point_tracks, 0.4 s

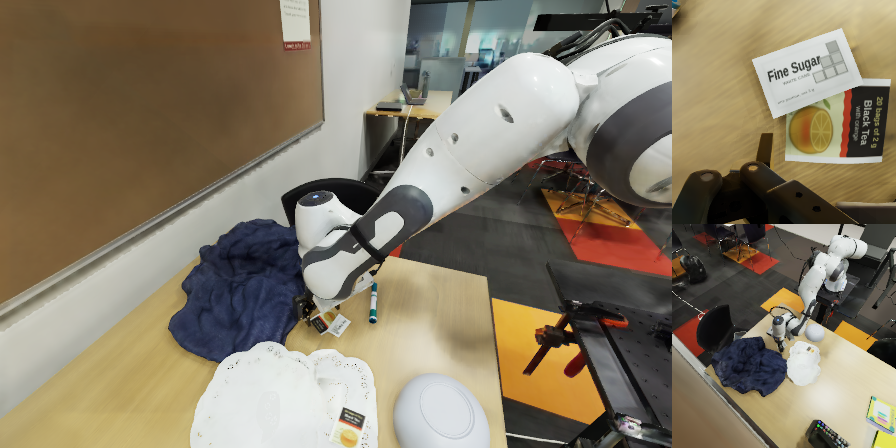R -35 236 717, 1 83 56, -82 33 -47, 84. Camera 604, -1 -84 -55
0: (320.5, 282.1, 0.650)
1: (338.9, 305.9, 0.742)
2: (305.2, 325.5, 0.693)

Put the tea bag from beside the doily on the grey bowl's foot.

0: (320.1, 286.0, 0.659)
1: (338.3, 309.5, 0.749)
2: (304.8, 328.7, 0.700)
